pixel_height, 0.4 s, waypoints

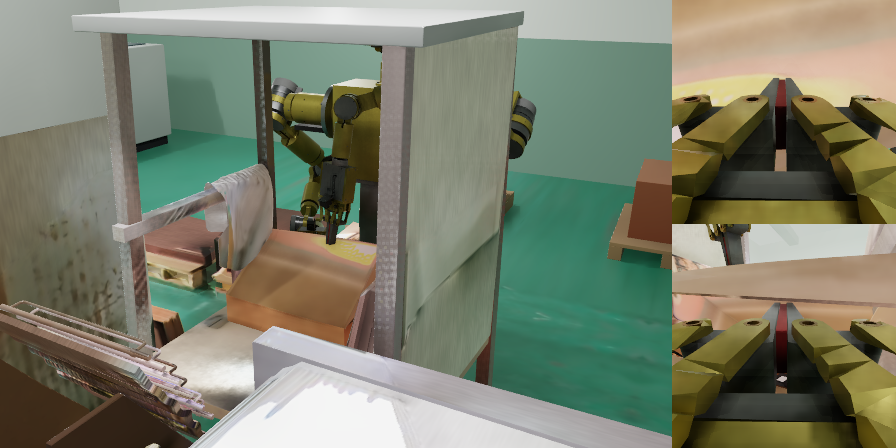R -84 718 1800, -7 -21 -98, -100 0 7, 0. L -13 642 1645, -11 99 -9, -72 -2 69, 0. Camera 863, 0 34 94, 100 0 0

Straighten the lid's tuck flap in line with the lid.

R308228189499500500500 L331239221
